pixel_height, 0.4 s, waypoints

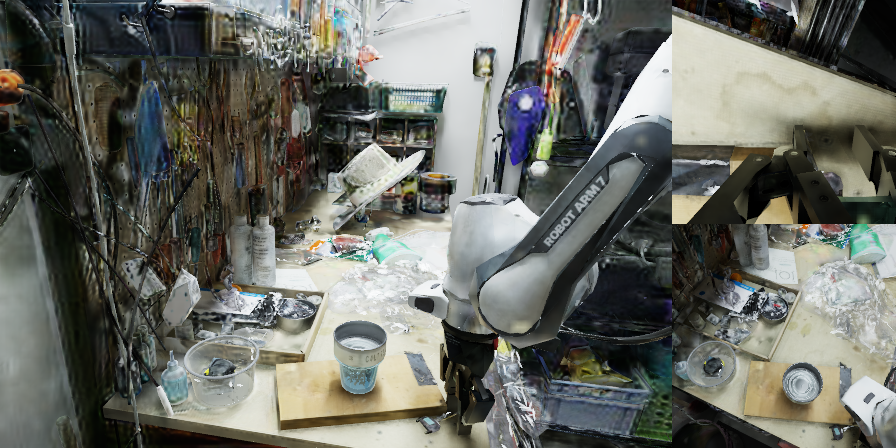R 194 495 563, -1 100 0, 15 1 -99, 40. Camera 506, 1 32 95, 100 -2 0

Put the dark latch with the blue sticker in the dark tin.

R458416013500500500490
